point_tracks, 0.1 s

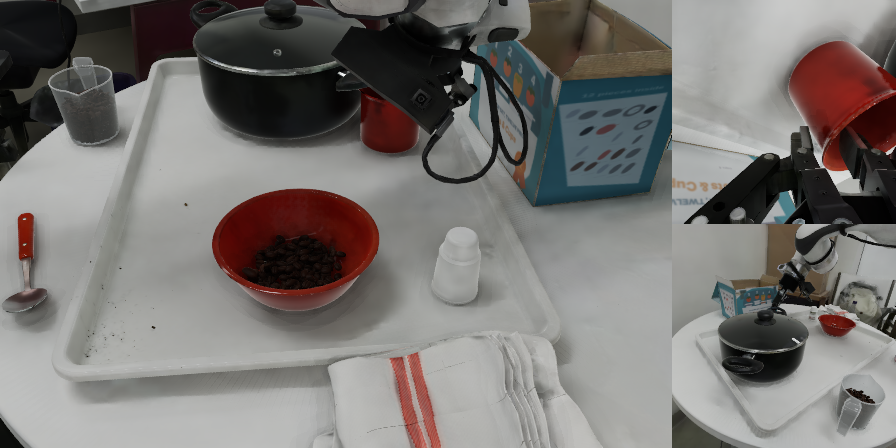R 104 -160 792, 0 30 95, -74 -64 20, 28. Camera 442, 0 -79 -62
0: (432.0, 44.1, 0.677)
1: (432.6, 109.7, 0.787)
2: (403.4, 87.0, 0.796)

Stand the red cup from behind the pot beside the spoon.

0: (439.9, 30.1, 0.683)
1: (444.1, 109.1, 0.782)
2: (413.0, 90.1, 0.797)
